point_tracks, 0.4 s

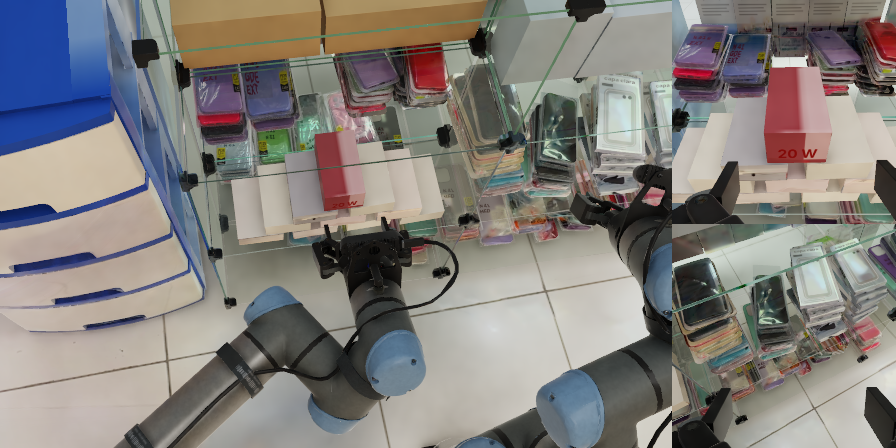R 410 -24 964, 17 -30 94, 96 28 -8, 88. L 30 1 1078, -15 -60 79, 99 -14 9, 88. Camera 1527, 4 -39 -92
0: (639.8, 232.7, 0.851)
1: (581.5, 196.8, 0.968)
2: (654.8, 217.7, 0.960)
10: (369.0, 273.3, 0.983)
11: (387.1, 220.4, 1.083)
12: (321.9, 229.4, 1.073)

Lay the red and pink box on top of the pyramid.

done
